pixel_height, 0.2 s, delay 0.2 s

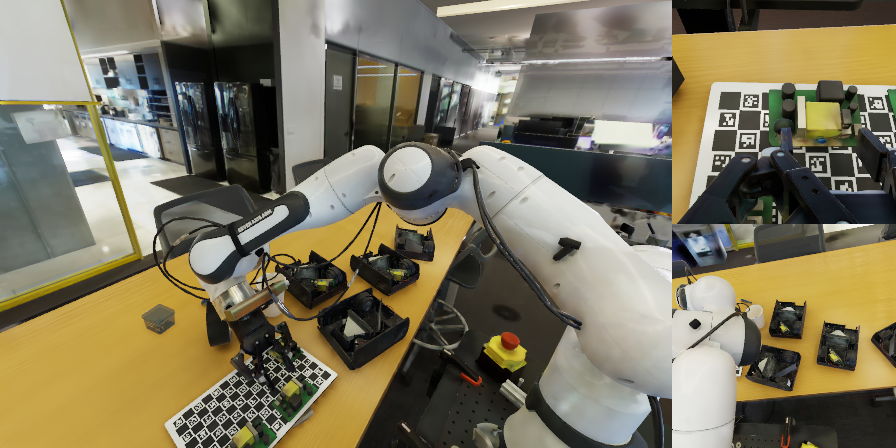R -98 554 395, 60 63 -49, -63 0 -78, 49. Camera 603, 2 42 91, 100 -4 0

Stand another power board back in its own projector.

R285382038503500502499
